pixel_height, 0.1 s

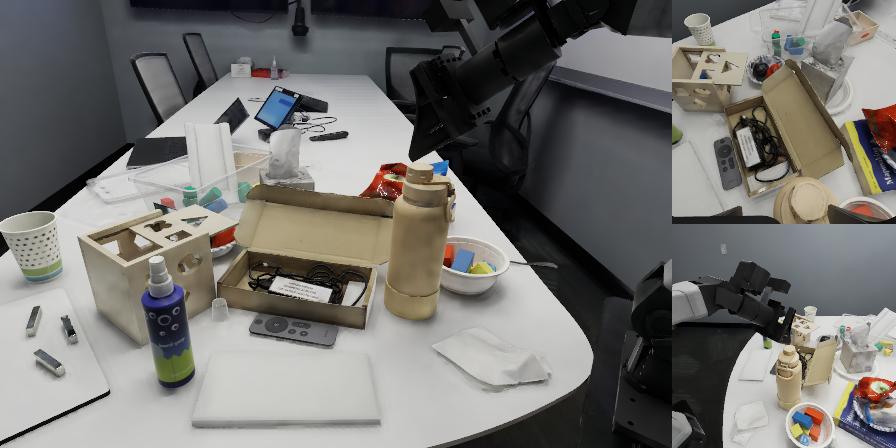R 137 162 585, -64 62 45, 57 -1 82, 74. Camera 458, 1 44 90, 100 -3 0

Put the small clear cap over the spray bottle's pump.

R420149294500499498500
